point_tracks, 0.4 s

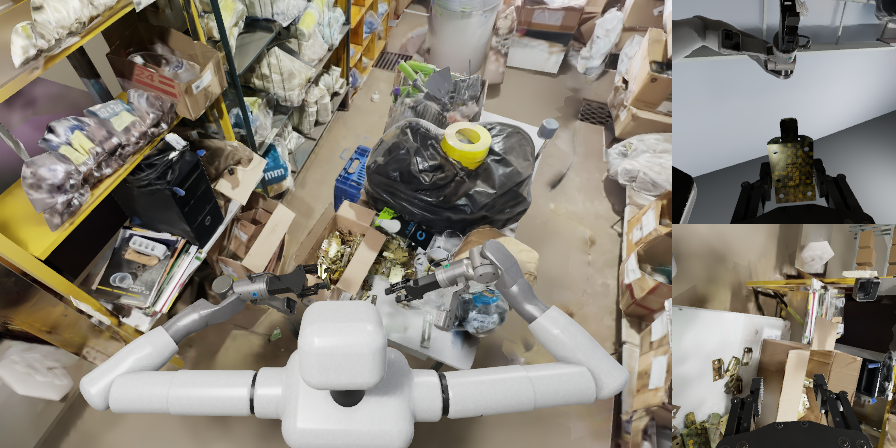R 162 197 1065, -79 38 48, -62 -49 -61, 48. L -34 135 964, 97 -17 -14, -3 -72 69, 40. Camera 1185, -1 -56 -83
0: (433.9, 281.7, 1.007)
1: (400.8, 299.8, 1.086)
2: (387.9, 290.4, 1.044)
10: (276.8, 285.1, 0.982)
11: (322.4, 268.3, 0.985)
12: (322.5, 287.8, 0.944)

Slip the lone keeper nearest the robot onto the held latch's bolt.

0: (447.1, 282.2, 1.025)
1: (419.5, 297.2, 1.122)
2: (404.2, 292.6, 1.082)
10: (276.9, 285.1, 0.982)
11: (322.5, 274.7, 0.971)
12: (322.5, 281.2, 0.957)
